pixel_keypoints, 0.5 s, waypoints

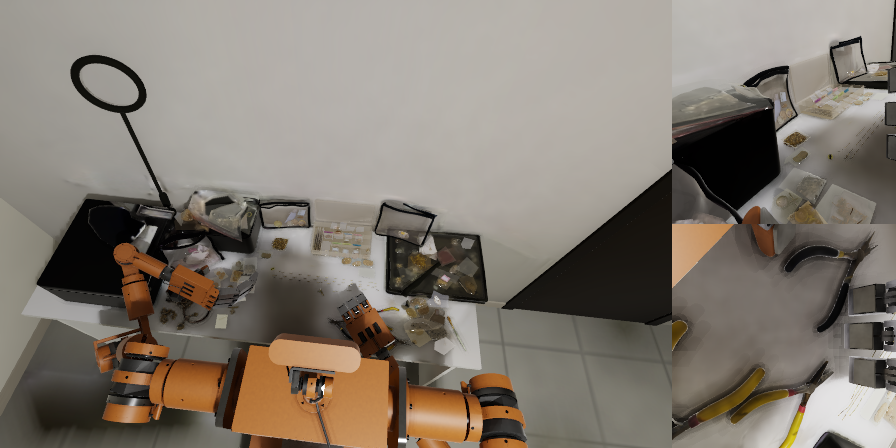R 69 408 1325, 5 55 83, -36 79 -50, 78, tips -130 -45 138, -181 -131 129, -157 -161 127, -134 -188 114. L -432 168 1305, 9 -61 78, 95 -19 -25, 121, tips -132 38 143, -217 178 106, -192 209 104, -161 233 93. Camera 1356, 2 -53 -85

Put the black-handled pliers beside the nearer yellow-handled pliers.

R518654495522652493515686498t500500500i501501500m500500500r500500500 L371607500i501499501m501499501r501499501
